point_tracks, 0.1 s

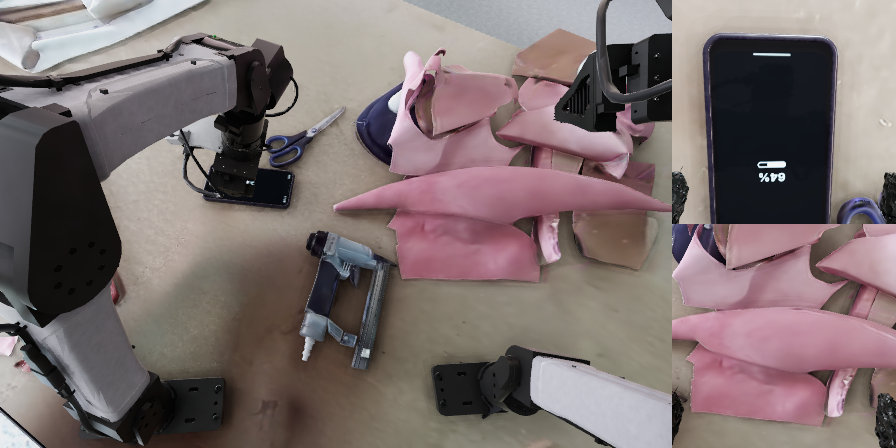R 285 -122 336, -5 -8 100, 100 -7 5, 94. L -176 -100 585, -31 27 91, 11 -94 31, 94. Camera 566, 2 -39 -92
0: (767.4, 58.3, 0.217)
1: (555.6, 110.4, 0.333)
2: (659.4, 105.0, 0.339)
10: (242.1, 134.8, 0.476)
11: (245.8, 142.1, 0.603)
12: (232.8, 197.7, 0.567)

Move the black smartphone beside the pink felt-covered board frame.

10: (243.6, 139.5, 0.488)
11: (246.5, 147.2, 0.615)
12: (233.3, 201.3, 0.577)
